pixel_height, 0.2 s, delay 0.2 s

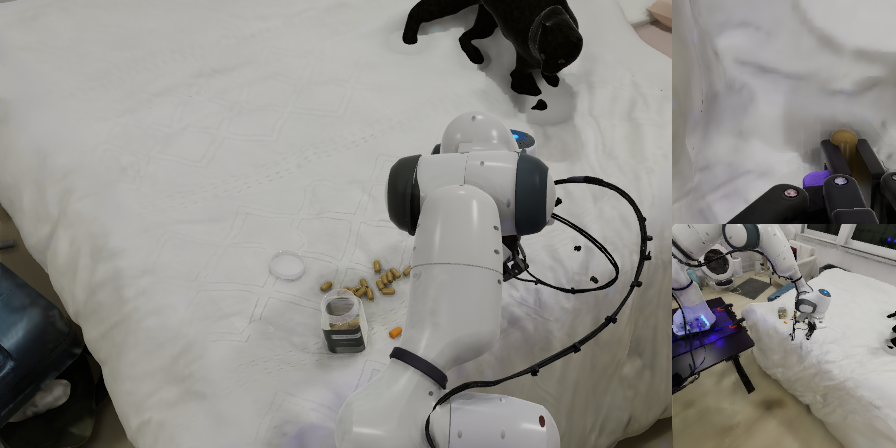R 298 1426 1391, 0 100 0, -69 0 72, 9. Camera 1454, 0 68 74, 100 0 0

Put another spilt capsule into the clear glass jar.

R490261081500496499491
